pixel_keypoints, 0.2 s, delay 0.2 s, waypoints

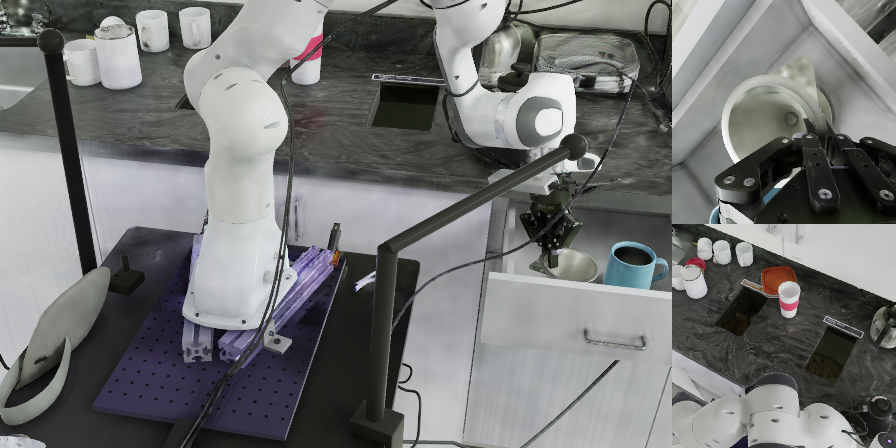R 399 68 1516, 5 98 21, -56 -15 82, 11. Camera 807, 0 -83 -56

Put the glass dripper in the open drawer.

R712466503718561505708558501
